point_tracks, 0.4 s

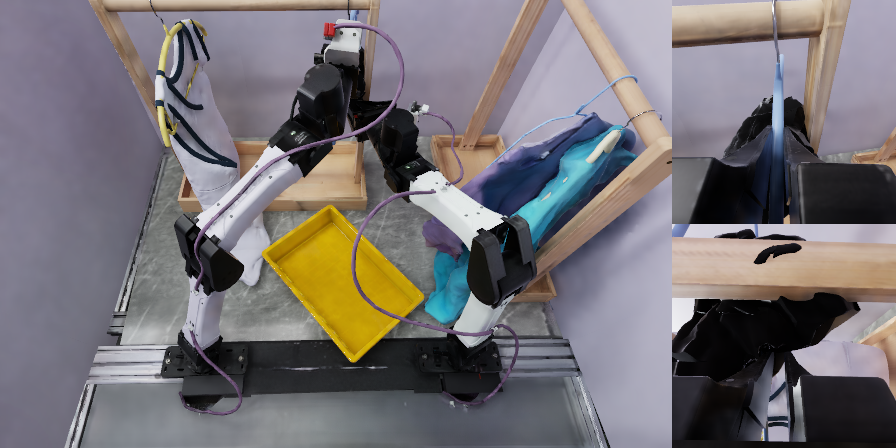R 31 -280 844, -31 -82 48, 3 50 87, 12. L 15 -332 736, 15 -92 35, 99 15 -5, 11. Camera 952, 1 -52 -86
0: (367.2, 139.9, 0.786)
1: (349.2, 97.7, 0.830)
2: (349.3, 108.6, 0.858)
10: (334.4, 107.6, 0.693)
11: (351.2, 60.5, 0.735)
12: (336.0, 58.7, 0.737)

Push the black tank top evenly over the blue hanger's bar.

0: (369.4, 134.5, 0.776)
1: (351.8, 90.7, 0.817)
2: (351.4, 101.6, 0.845)
10: (332.5, 107.6, 0.681)
11: (343.2, 59.8, 0.726)
12: (333.2, 59.1, 0.727)
